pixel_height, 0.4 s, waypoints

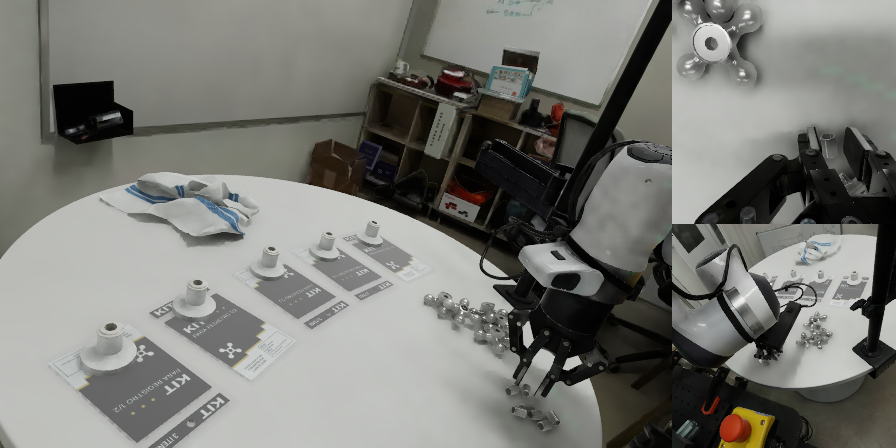R 380 385 485, 0 100 0, 78 0 -62, 25. Camera 403, 11 41 91, 97 -25 0

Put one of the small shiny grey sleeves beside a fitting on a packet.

R530383017500500500475
